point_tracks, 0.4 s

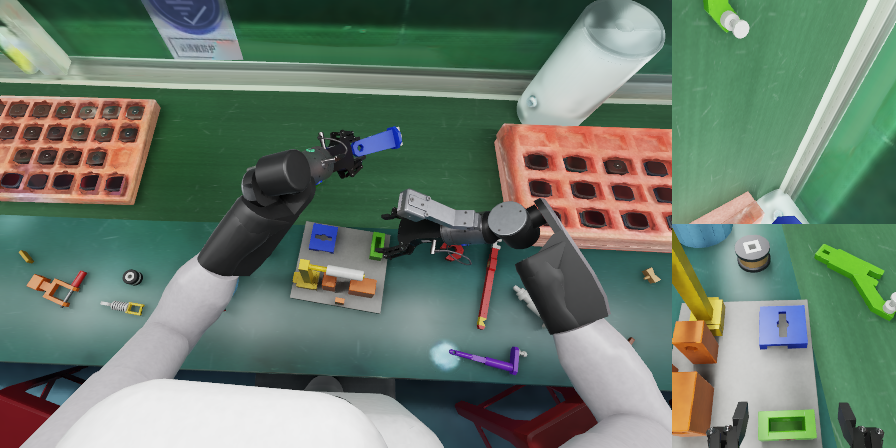R 105 20 755, -72 8 69, 22 -92 33, 69. L 42 -151 715, 50 -35 79, -25 -94 -25, 31. Camera 841, 0 -33 -94
0: (436.7, 229.8, 0.673)
1: (381.5, 253.1, 0.741)
2: (388.8, 214.6, 0.770)
10: (325.4, 161.5, 0.620)
11: (353.7, 136.8, 0.709)
12: (359.5, 161.6, 0.722)

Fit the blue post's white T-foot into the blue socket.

0: (436.7, 229.9, 0.673)
1: (381.4, 253.4, 0.740)
2: (388.9, 214.4, 0.770)
10: (334.0, 161.9, 0.560)
11: (374.0, 139.3, 0.640)
12: (368.9, 156.9, 0.659)
